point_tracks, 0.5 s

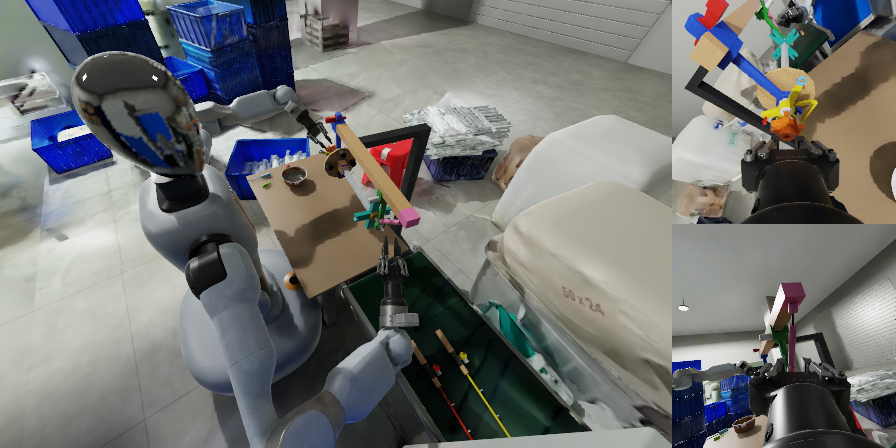R 164 48 796, 2 -95 33, 96 11 25, 28. L -26 -345 1196, 67 74 5, -71 63 32, 28. Camera 1304, 0 -65 -76
0: (392.5, 280.6, 0.757)
1: (383.3, 239.3, 0.790)
2: (397.9, 240.8, 0.802)
10: (312.3, 127.5, 1.191)
11: (326.5, 151.3, 1.204)
12: (334.0, 143.7, 1.189)

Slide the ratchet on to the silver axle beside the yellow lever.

0: (392.4, 280.6, 0.757)
1: (383.3, 239.3, 0.790)
2: (397.9, 240.8, 0.802)
10: (312.9, 128.6, 1.186)
11: (329.4, 150.3, 1.194)
12: (332.5, 147.2, 1.188)
